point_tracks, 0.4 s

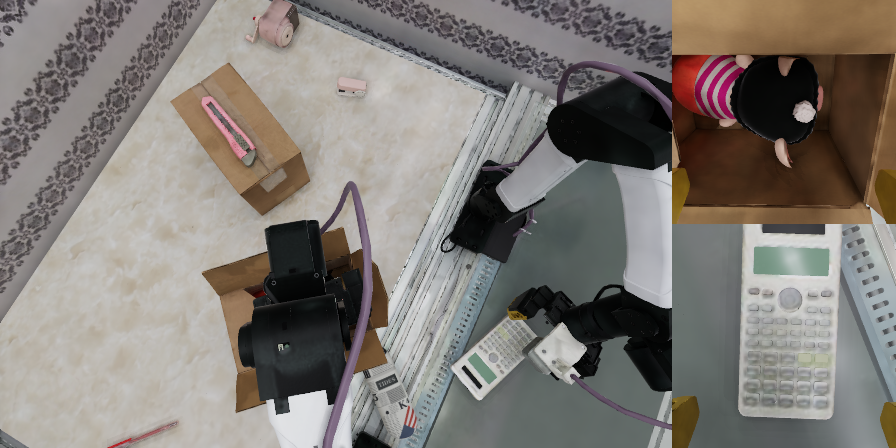R 358 202 656, -31 45 84, -64 -75 17, 92. L -31 115 533, -1 10 99, 95 -31 4, 92. Camera 767, -2 -21 -98
0: (595.0, 321.0, 0.555)
1: (557.8, 361.5, 0.646)
2: (512.3, 311.9, 0.665)
10: (309.9, 314.5, 0.413)
11: (351.2, 290.6, 0.535)
12: (278.1, 314.9, 0.530)

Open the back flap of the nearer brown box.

0: (595.0, 321.1, 0.555)
1: (558.0, 361.6, 0.646)
2: (512.3, 311.8, 0.665)
10: (293.5, 324.8, 0.421)
11: (304.5, 308.8, 0.553)
12: (230.8, 336.1, 0.503)
